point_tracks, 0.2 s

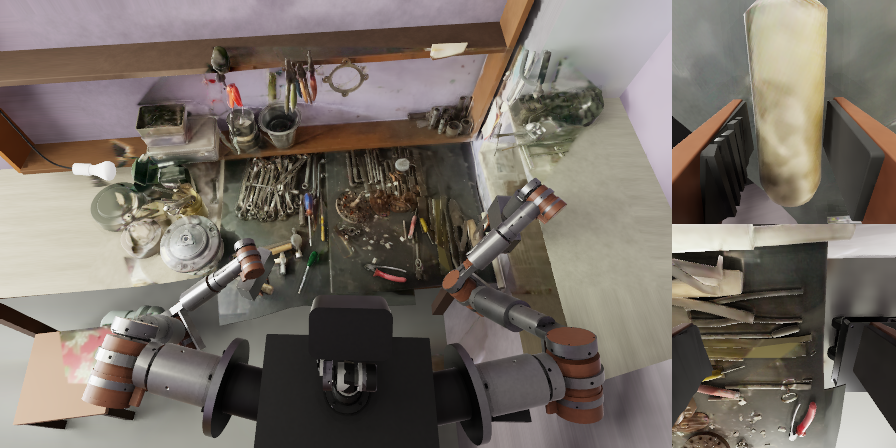R 480 52 1264, -1 50 87, -3 87 -50, 72. L -243 207 1343, 1 51 86, 38 -79 47, 35. Camera 1300, 0 -51 -86
0: (505.6, 221.2, 1.160)
1: (488.8, 227.9, 1.287)
2: (493.5, 254.2, 1.241)
10: (255.6, 271.6, 1.240)
11: (265.9, 279.6, 1.356)
12: (258.1, 294.1, 1.330)

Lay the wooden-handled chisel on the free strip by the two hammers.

0: (506.2, 221.6, 1.160)
1: (489.5, 228.3, 1.287)
2: (494.2, 254.6, 1.241)
10: (255.9, 272.2, 1.244)
11: (263.7, 284.6, 1.351)
12: (260.8, 289.9, 1.342)
